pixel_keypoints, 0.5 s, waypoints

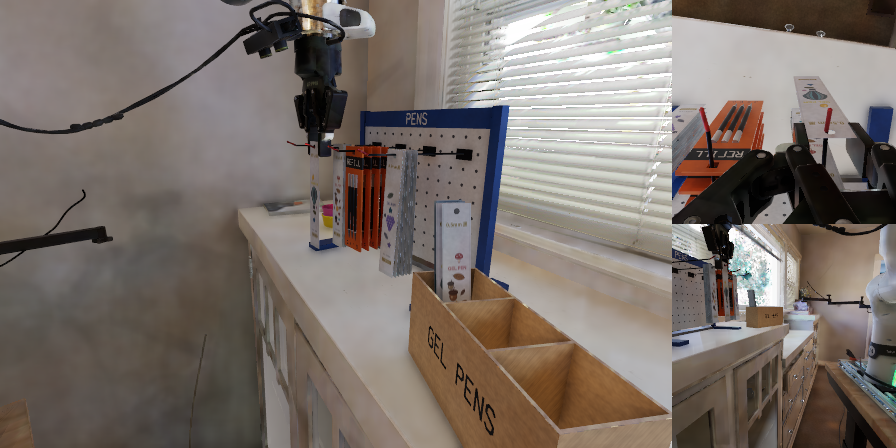R -28 -127 613, 0 97 26, -51 -22 83, 33. Camera 272, 0 -96 -27

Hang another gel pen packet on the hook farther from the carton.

R492278512499391523487389503
